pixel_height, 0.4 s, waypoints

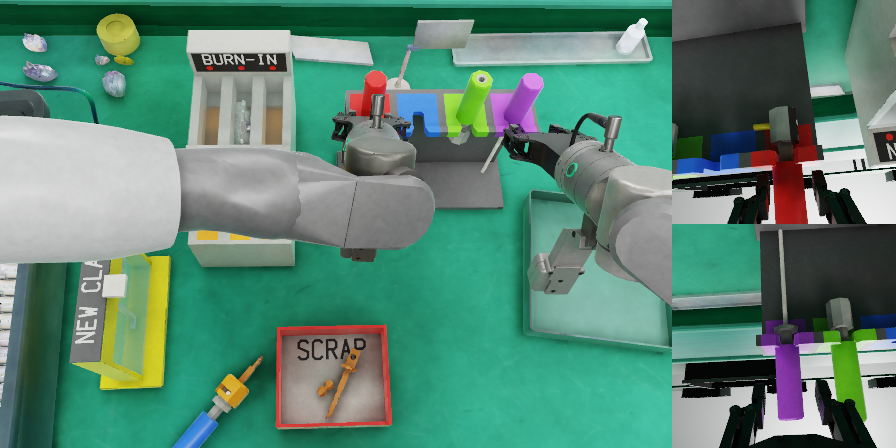R 246 582 353, 0 69 73, -100 0 -1, 41. L 56 615 390, 5 71 70, -100 -1 8, 36. Camera 838, 2 93 38, 100 -2 0

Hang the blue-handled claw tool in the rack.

R535134256500500500501 L371135246501500499501
